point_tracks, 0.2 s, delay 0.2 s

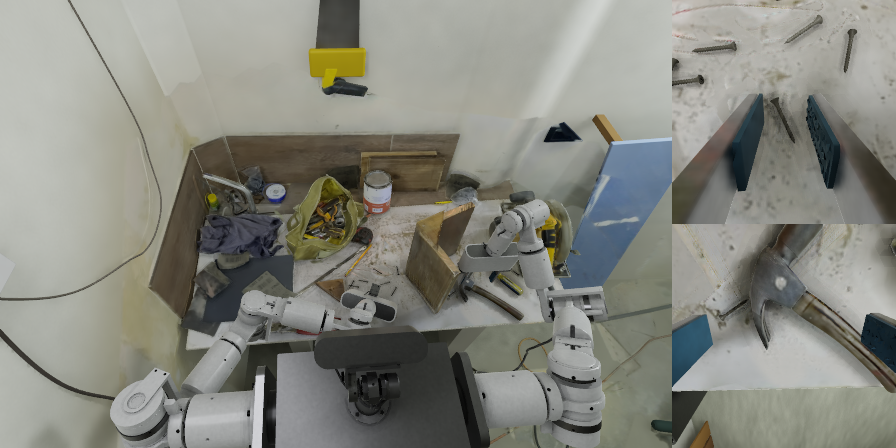R 456 179 1214, 1 58 81, 100 -5 2, 94. L 129 247 1243, 21 6 98, 94 27 -22, 27. Camera 1203, -2 -56 -83
0: (487.7, 260.6, 1.116)
1: (458.6, 280.0, 1.213)
2: (493.4, 278.2, 1.215)
10: (370.4, 303.6, 1.126)
11: (381.5, 300.4, 1.238)
12: (368.0, 296.0, 1.249)

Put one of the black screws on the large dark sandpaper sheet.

10: (370.3, 304.0, 1.130)
11: (381.1, 300.6, 1.243)
12: (367.9, 296.4, 1.253)
